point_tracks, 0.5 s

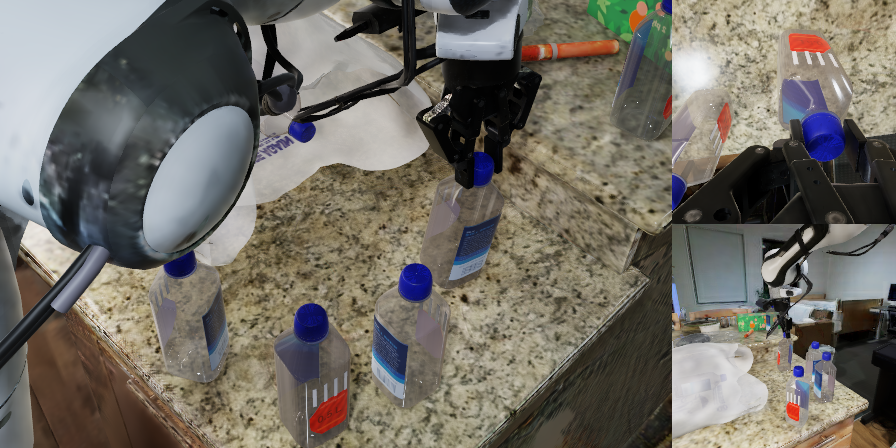R 144 -58 940, 7 77 64, 82 -41 39, 31. Camera 845, 0 -67 -75
0: (481.5, 62.4, 0.864)
1: (459.0, 176.5, 0.930)
2: (497.6, 157.2, 0.950)

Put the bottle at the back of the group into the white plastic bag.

0: (471.4, 66.7, 0.859)
1: (424.8, 146.0, 0.954)
2: (438.5, 137.8, 0.964)
